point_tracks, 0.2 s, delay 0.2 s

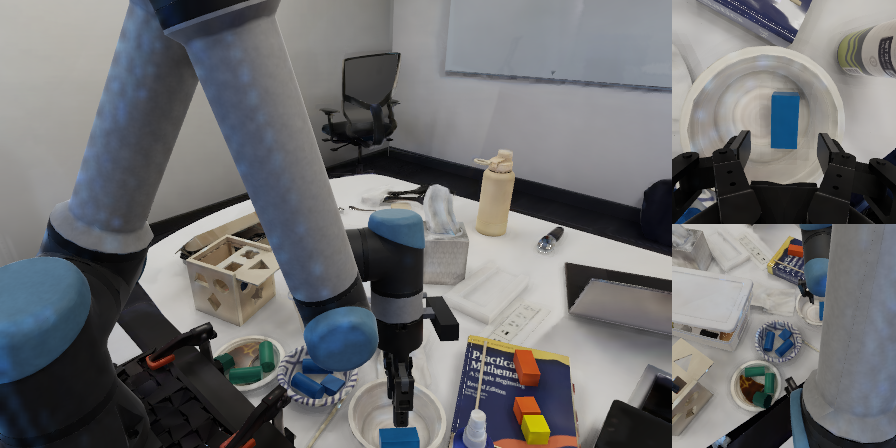R 95 277 666, 4 96 26, 2 26 -96, 55. Camera 641, -3 -90 -44
0: (397.1, 333.6, 0.634)
1: (393.7, 388.0, 0.702)
2: (401.4, 420.0, 0.630)

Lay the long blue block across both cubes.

0: (397.3, 353.1, 0.643)
1: (395.4, 407.8, 0.704)
2: (401.8, 435.4, 0.644)
